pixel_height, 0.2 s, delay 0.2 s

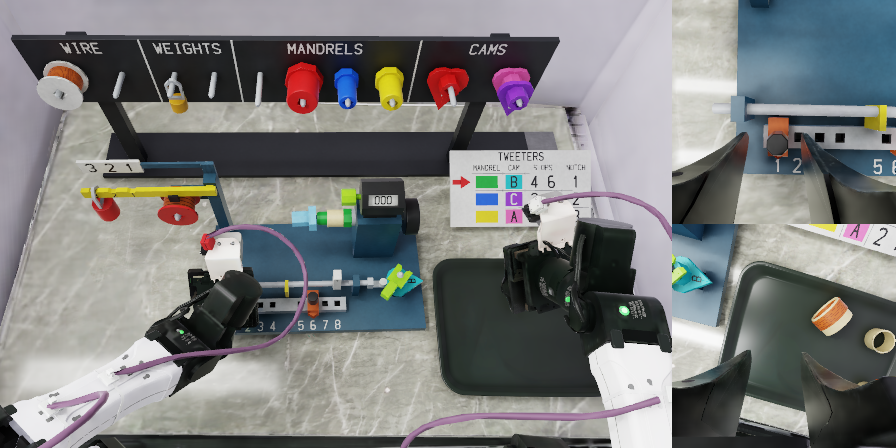R 304 761 298, -18 76 62, 96 -1 29, 47. L -157 879 311, -4 66 75, 100 1 4, 50. Camera 951, 2 89 46, 100 -3 0

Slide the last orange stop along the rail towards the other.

R521281191500500500499 L233298068499502500499
